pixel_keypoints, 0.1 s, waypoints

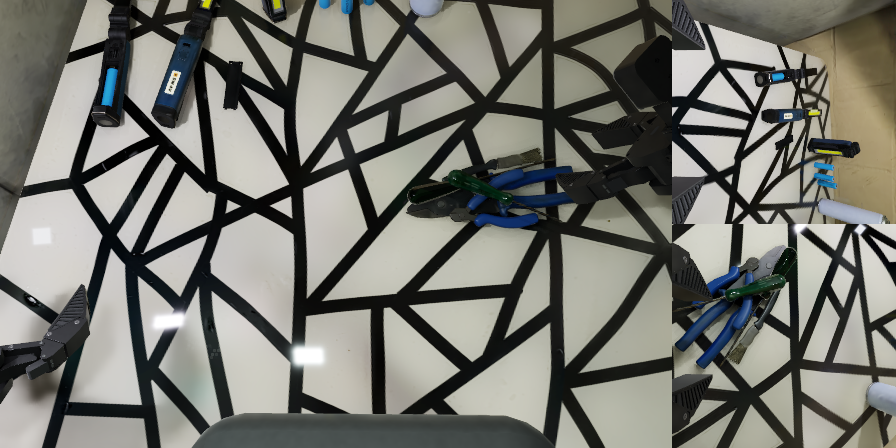R 307 -78 754, -27 -1 96, 68 -71 18, 70. L -329 51 687, 22 -63 74, 96 26 -7, 108. Camera 846, -1 -25 -97

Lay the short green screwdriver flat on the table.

R788375507705439509740367507
